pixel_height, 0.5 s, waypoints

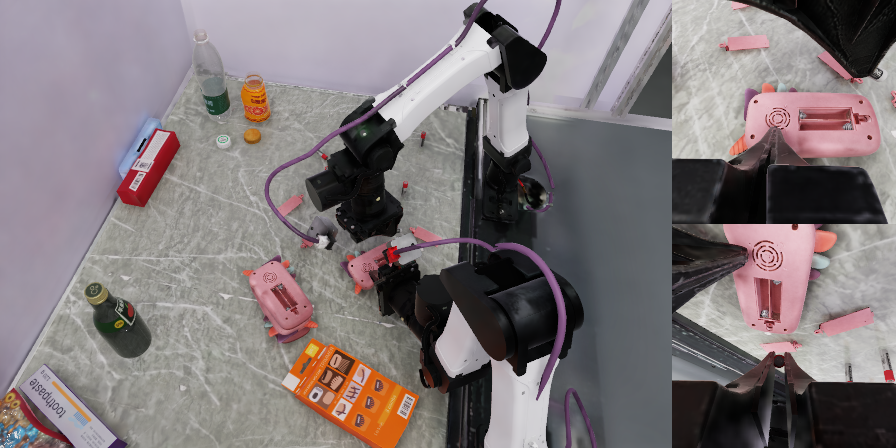R 100 770 544, 12 99 -9, -56 14 82, 9. L 76 811 477, -49 21 85, 86 0 50, 0. Camera 850, 1 81 59, 100 -1 0

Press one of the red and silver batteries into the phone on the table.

R382253050511501488491 L374277032497500498500
